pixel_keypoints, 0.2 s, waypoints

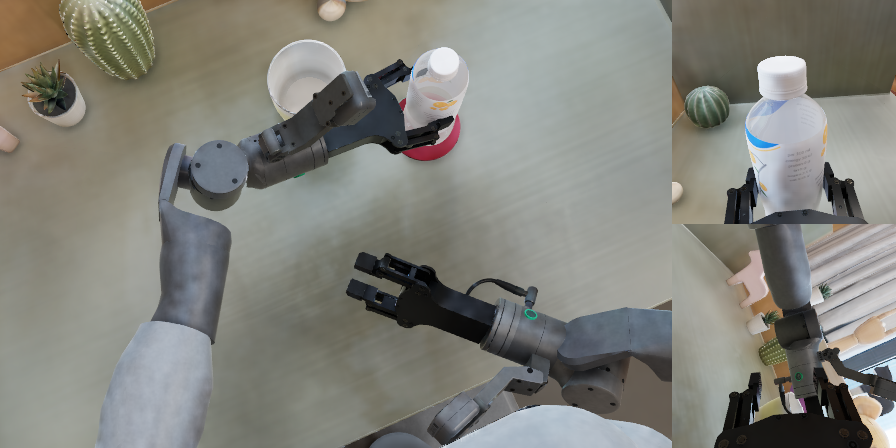R 28 56 888, -93 -35 7, 14 -54 -83, 50. L 105 -142 958, 90 -37 23, 41 90 -17, 59. Camera 1038, 0 -18 -98

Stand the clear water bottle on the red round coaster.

R635642500522604502533553498 L497368507598338512585293505
